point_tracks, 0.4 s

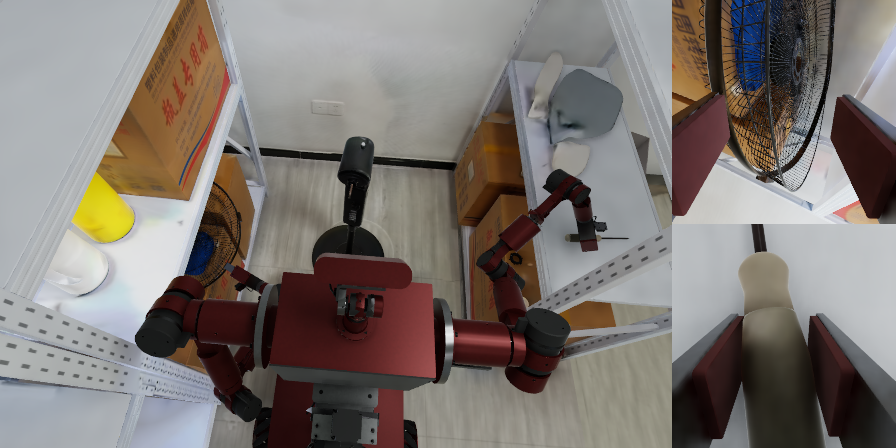R 839 48 1272, 54 45 71, -14 88 -46, 30. L -380 169 1410, -78 -33 53, -37 -44 -82, 52. Camera 2082, 2 -46 -89
0: (584.8, 221.7, 1.187)
1: (586.6, 231.7, 1.283)
2: (589.1, 245.0, 1.260)
10: (255.1, 283.1, 1.347)
11: (227.4, 266.3, 1.380)
12: (238.9, 272.9, 1.439)

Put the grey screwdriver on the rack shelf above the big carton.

0: (583.9, 222.6, 1.192)
1: (586.3, 236.2, 1.282)
2: (587.2, 241.6, 1.273)
10: (254.7, 283.0, 1.348)
11: (227.0, 266.2, 1.382)
12: (238.6, 272.8, 1.441)
